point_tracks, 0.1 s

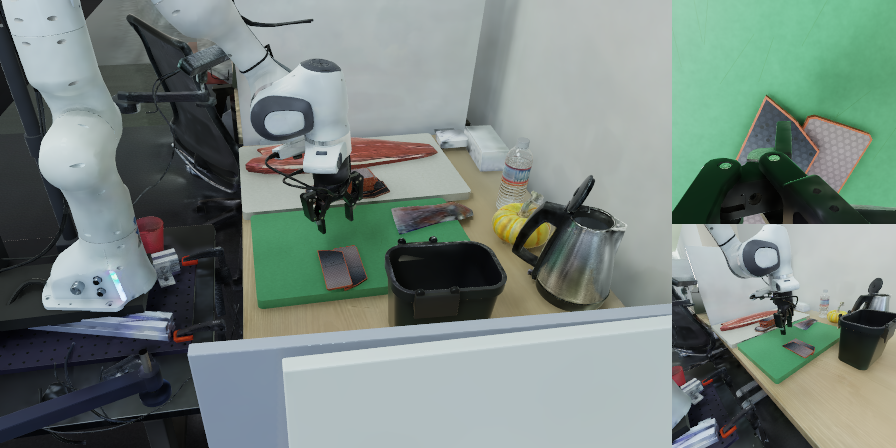R -1 -2 1146, 7 80 60, 82 -38 42, 66. Camera 741, 0 -82 -57
0: (331.3, 174.8, 1.074)
1: (318.6, 230.8, 1.128)
2: (352.0, 215.3, 1.164)

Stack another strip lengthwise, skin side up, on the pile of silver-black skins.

0: (328.8, 182.3, 1.053)
1: (315.3, 237.7, 1.110)
2: (352.4, 224.7, 1.136)
